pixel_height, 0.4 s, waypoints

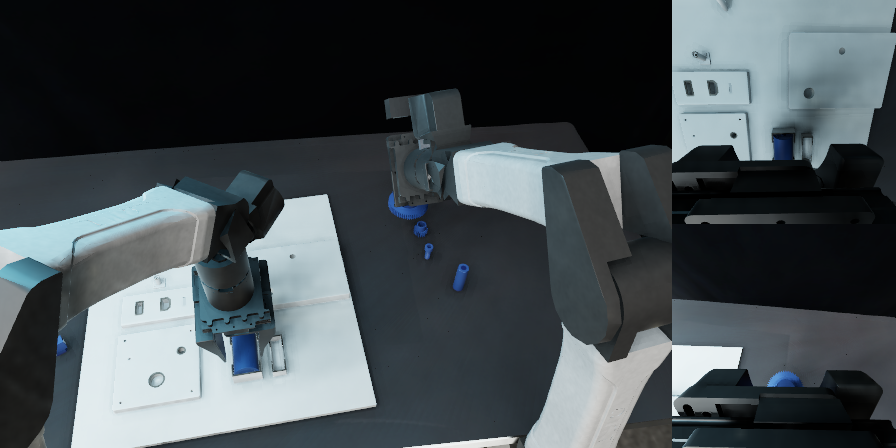R 115 623 592, -14 67 73, 98 -1 20, 30. L -119 651 341, -2 99 12, 98 0 18, 44. Camera 707, 0 76 65, 100 0 0

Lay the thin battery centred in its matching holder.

R321197098508470504471 L191318082509462501500
